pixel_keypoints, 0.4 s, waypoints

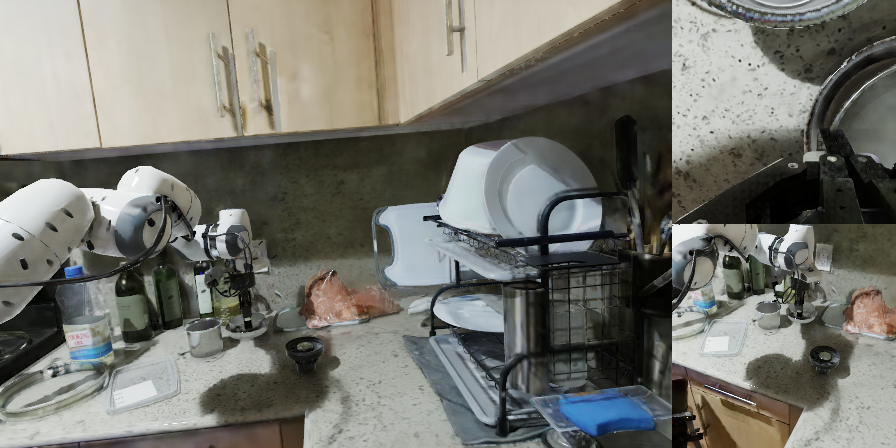R -263 298 1186, 9 99 14, -28 -11 95, 2. Camera 474, -8 -99 -13

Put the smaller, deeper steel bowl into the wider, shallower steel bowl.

R408592503414650507413648500
